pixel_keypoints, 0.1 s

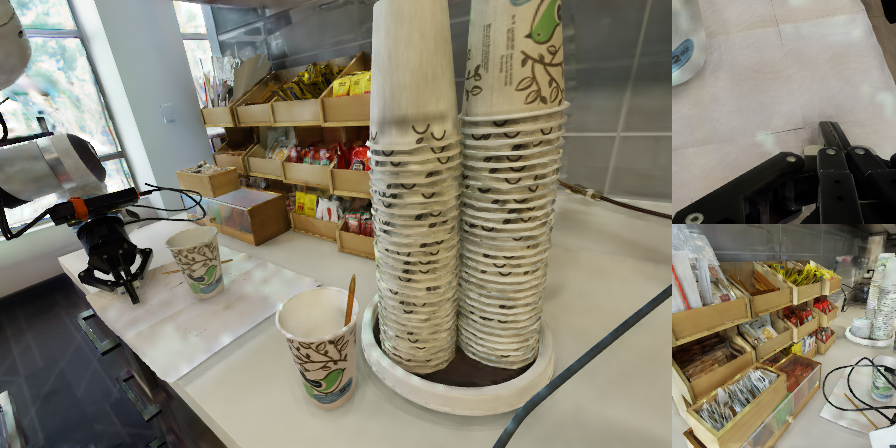R -376 135 609, 58 77 -27, -74 35 -57, 1. Camera 329, -12 -92 -39

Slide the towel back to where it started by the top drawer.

R284533496313606494304612498
